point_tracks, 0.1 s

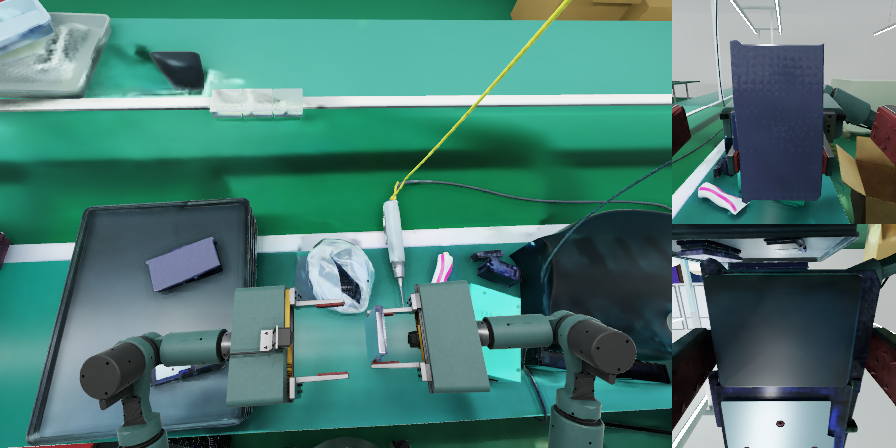R 62 172 502, -100 6 3, 4 91 -42, 65. L 2 156 458, 99 -10 -10, 5 90 -42, 85. Camera 759, 4 -42 -91
0: (458.2, 334.4, 0.498)
1: (374.9, 309.9, 0.520)
2: (380.2, 369.3, 0.484)
10: (252.7, 343.8, 0.471)
11: (339.3, 380.4, 0.436)
12: (335.2, 299.5, 0.481)

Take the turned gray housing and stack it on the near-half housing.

0: (459.3, 333.6, 0.496)
1: (376.9, 322.4, 0.510)
2: (379.7, 353.3, 0.492)
10: (269.3, 340.9, 0.471)
11: (356.9, 378.0, 0.437)
12: (351.6, 297.0, 0.481)
